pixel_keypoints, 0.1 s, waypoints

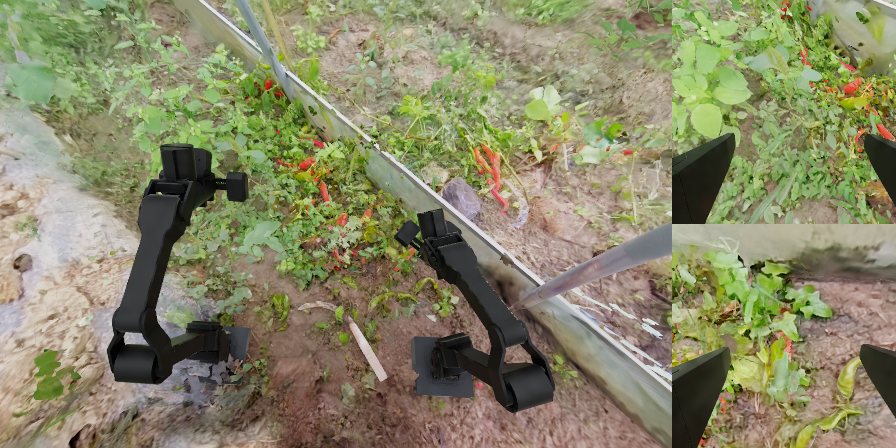R 237 69 959, 6 -1 100, 77 64 -4, 86. L -282 -110 848, 6 -37 93, 100 6 -4, 86. Camera 996, 0 -47 -88

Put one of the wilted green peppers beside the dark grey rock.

R594564529571541529601580521 L360452500
